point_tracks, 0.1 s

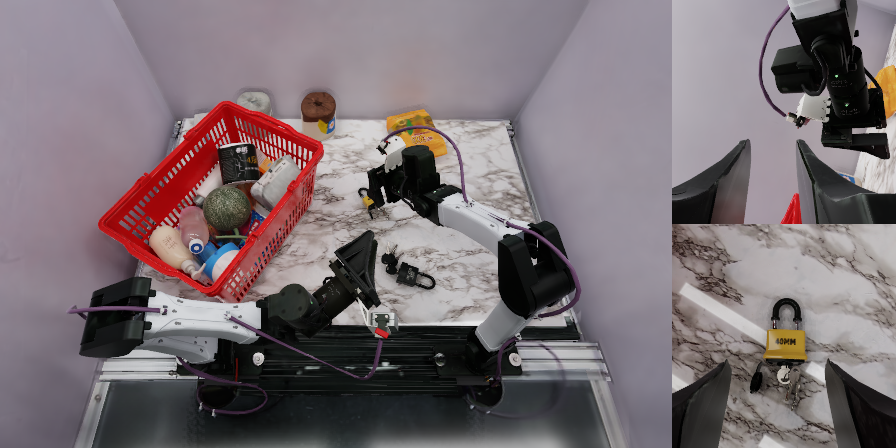R 119 -104 980, -47 -34 81, 83 -49 28, 66. L 69 38 685, 78 -61 10, 29 50 82, 31. Camera 932, 1 -49 -87
0: (409.2, 197.9, 0.883)
1: (367.6, 192.6, 0.968)
2: (393.3, 177.8, 0.992)
10: (322.1, 285.1, 0.673)
11: (375.5, 250.5, 0.706)
12: (369.9, 238.0, 0.664)

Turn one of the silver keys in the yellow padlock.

0: (408.9, 197.6, 0.883)
1: (367.3, 192.0, 0.968)
2: (393.1, 177.3, 0.992)
10: (322.1, 285.1, 0.673)
11: (375.6, 250.7, 0.706)
12: (369.9, 237.9, 0.664)
